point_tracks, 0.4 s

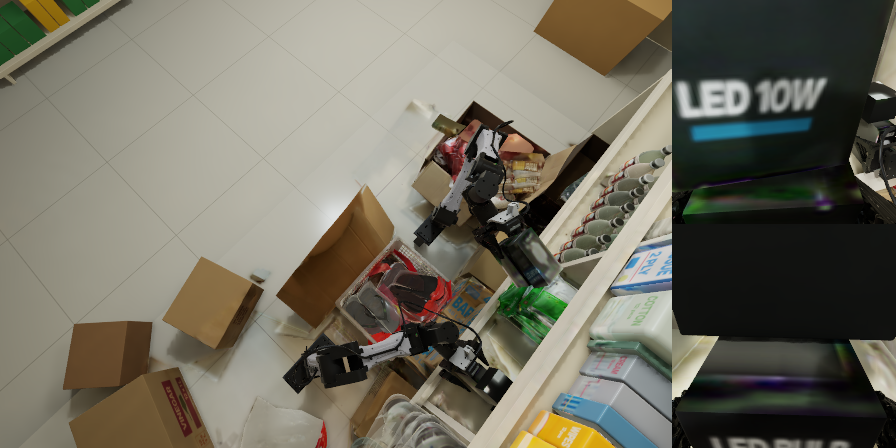R 409 442 981, 73 68 -8, -68 70 -24, 93. L 466 68 902, 49 86 -14, -87 47 -14, 60. Camera 1640, 0 -30 -95
0: (444.8, 346.0, 0.991)
1: (486.8, 360.0, 0.995)
2: (464.5, 390.9, 0.968)
10: (484.8, 211.2, 0.919)
11: (497.5, 256.6, 0.896)
12: (521.2, 242.3, 0.908)

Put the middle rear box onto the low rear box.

0: (448.4, 346.7, 0.963)
1: (491.5, 360.8, 0.968)
2: (468.5, 392.9, 0.941)
10: (484.8, 211.2, 0.919)
11: (498.2, 256.2, 0.897)
12: (520.4, 242.8, 0.907)
